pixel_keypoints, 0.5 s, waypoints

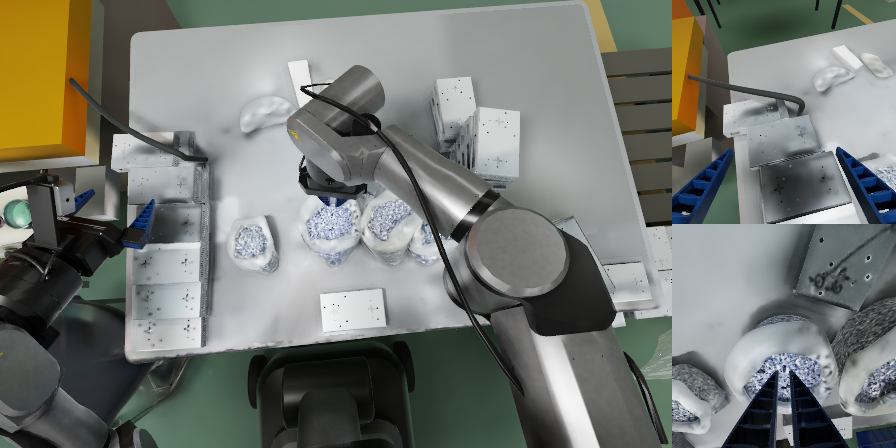R -6 -42 680, -2 32 95, 99 11 -1, 10. L -367 -38 561, 11 -68 72, 99 16 0, 101. Camera 754, 1 -18 -98

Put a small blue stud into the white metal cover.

R498446547491480539502483539
